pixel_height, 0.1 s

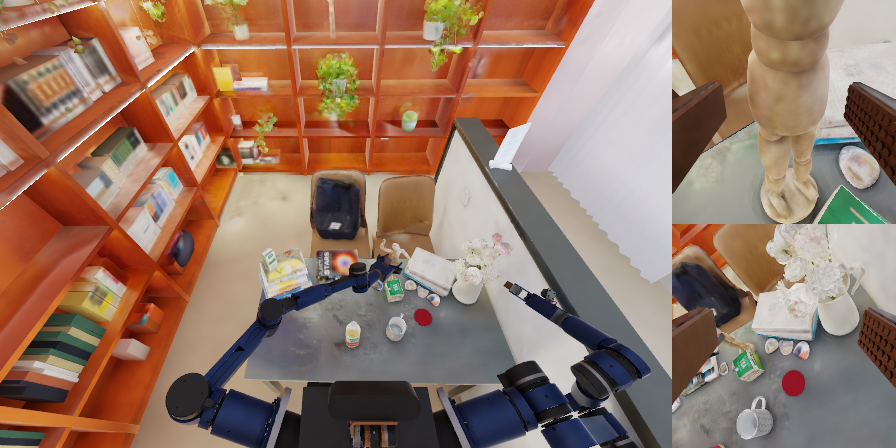R 571 783 394, -1 62 78, 84 43 -33, 75. L 267 1075 705, 57 45 68, 76 1 -65, 67. Camera 1256, -1 75 66, 100 2 0

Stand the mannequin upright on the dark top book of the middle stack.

L394260181500500500491
